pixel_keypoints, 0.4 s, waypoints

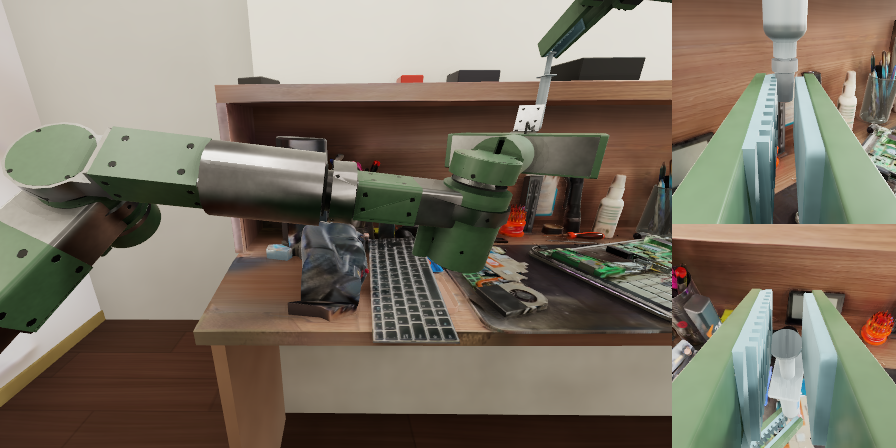R 303 -250 403, -12 26 96, 99 0 12, 12. L 297 -118 442, 63 -25 73, 78 19 -60, 7. Camera 272, -1 -95 -33

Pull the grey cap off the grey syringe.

R817109502710232503723234499 L681393501714386485675384516
